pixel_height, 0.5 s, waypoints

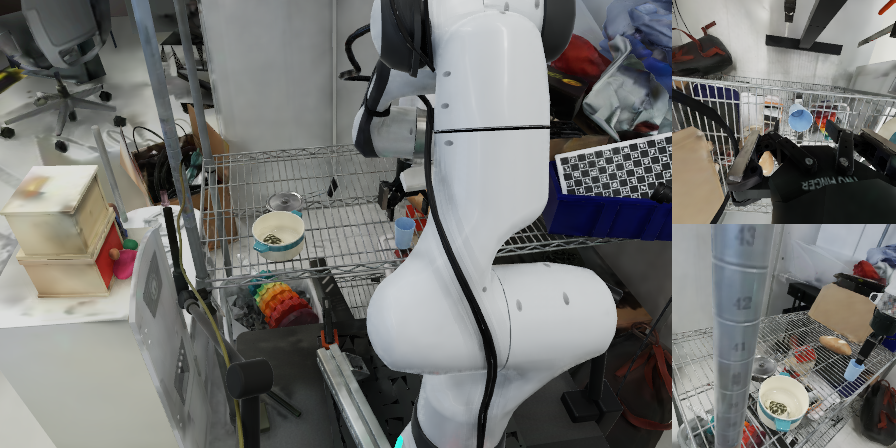R 168 763 937, 0 100 0, -96 0 -27, 80. Camera 858, 0 64 76, 100 0 0

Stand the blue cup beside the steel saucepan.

R405230045500500500499
